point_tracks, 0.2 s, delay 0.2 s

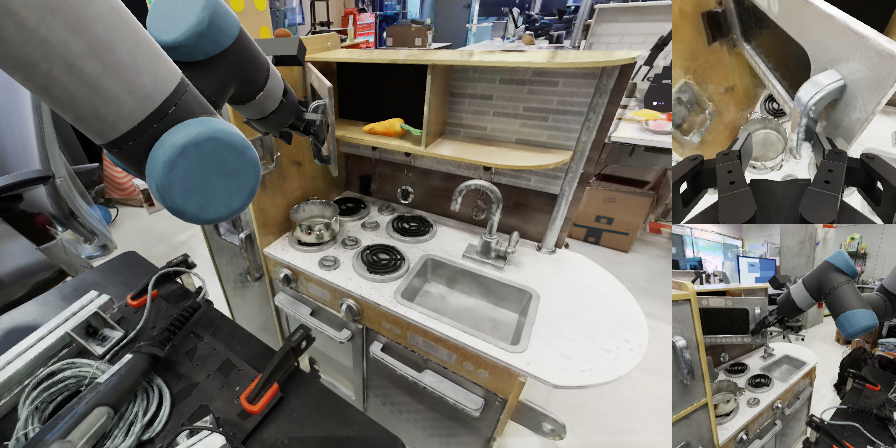R -59 -153 582, 28 14 95, 94 13 -30, 54. Camera 571, -5 -84 -54
0: (271.1, 105.4, 0.468)
1: (284.2, 136.8, 0.593)
2: (322.4, 139.0, 0.571)

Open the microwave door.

0: (246.7, 104.9, 0.472)
1: (269.5, 135.9, 0.597)
2: (305.2, 139.2, 0.570)
